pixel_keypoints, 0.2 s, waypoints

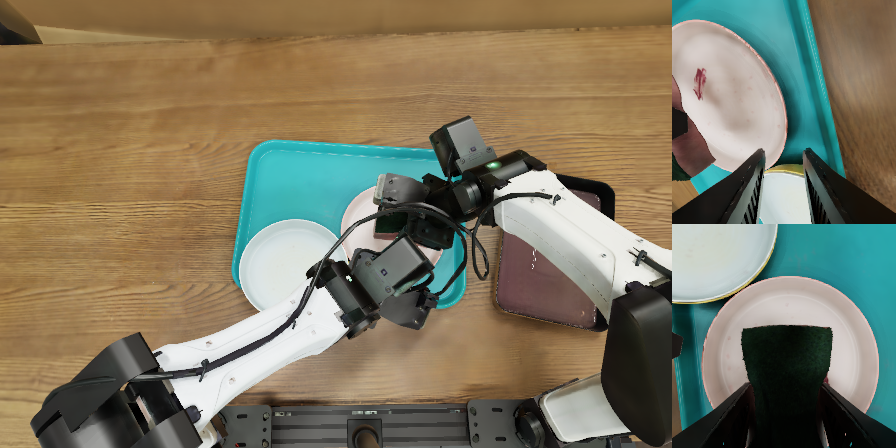R 115 1 744, -41 24 88, 21 -92 34, 45. L 55 91 726, 17 -1 99, -34 94 7, 26. Camera 788, -2 -33 -95

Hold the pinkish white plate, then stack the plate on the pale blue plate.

R615471500566526501572476499 L528604509528608508540564508
